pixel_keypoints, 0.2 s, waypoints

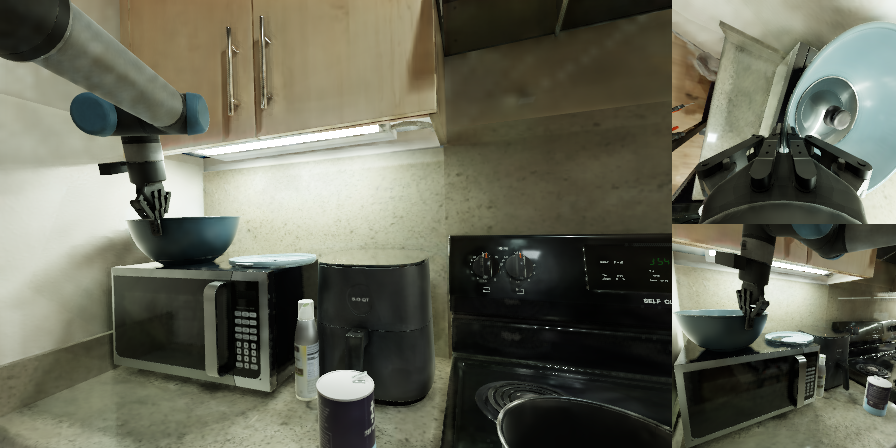R -428 6 781, 4 97 26, 4 -26 96, 7. Camera 326, -3 -100 0

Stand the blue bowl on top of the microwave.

R314431498321507502325505494
